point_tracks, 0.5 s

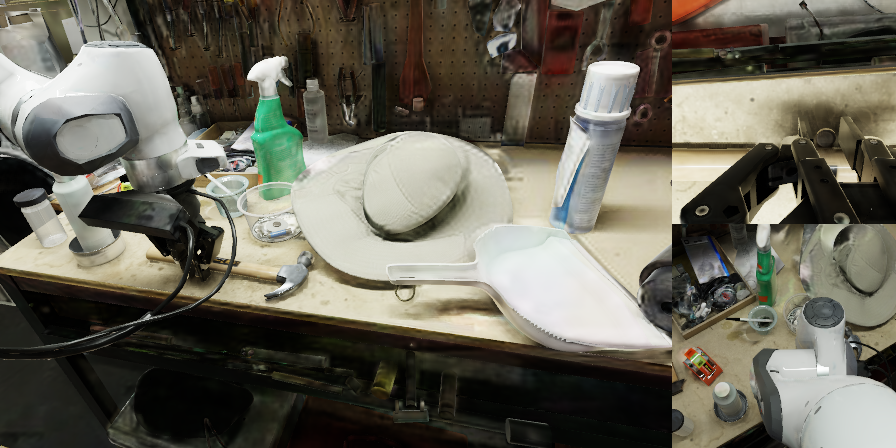R -225 76 677, 9 83 55, -94 -11 33, 27. Camera 437, -8 -82 -56
0: (173.9, 207.9, 0.611)
1: (209.0, 273.4, 0.669)
2: (184.7, 269.1, 0.684)

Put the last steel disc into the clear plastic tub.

0: (174.4, 208.9, 0.613)
1: (208.8, 273.9, 0.672)
2: (184.5, 269.2, 0.688)
